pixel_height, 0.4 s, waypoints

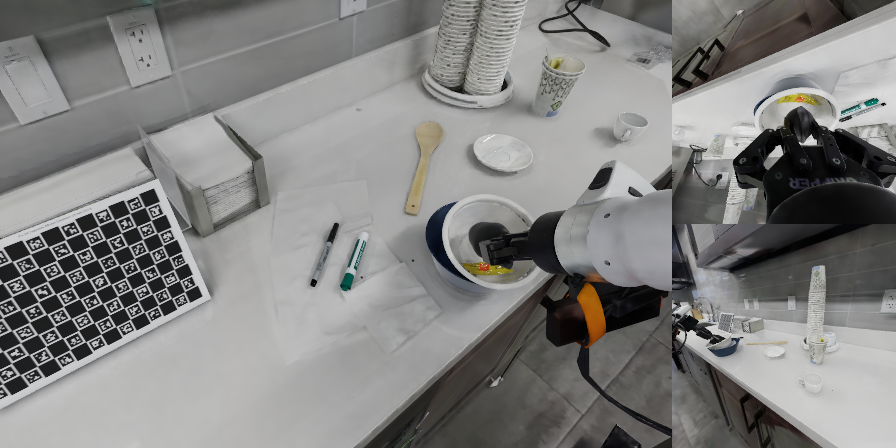R 247 489 409, -18 77 61, -96 0 -29, 40. Camera 590, 1 74 67, 100 -2 0

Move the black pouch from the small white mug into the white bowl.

R500245101500500500528
